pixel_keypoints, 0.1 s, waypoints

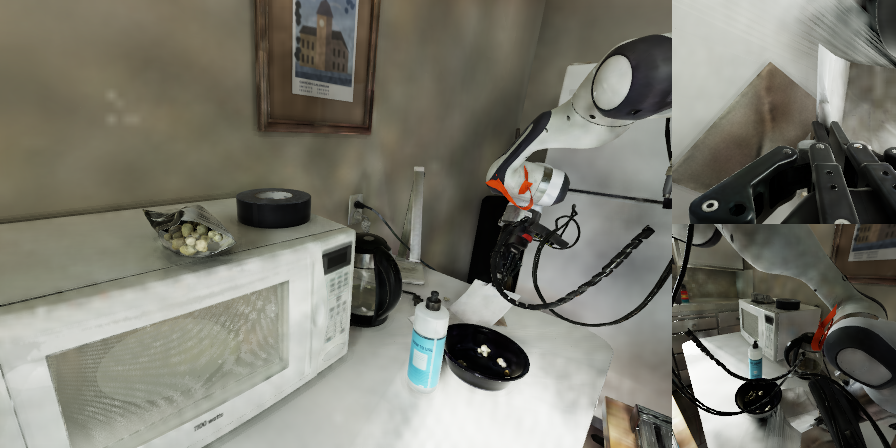R 450 166 869, -35 93 -4, -78 -32 -53, 8. Camera 502, 4 -95 -30

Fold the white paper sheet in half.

R665496492654558490650556496
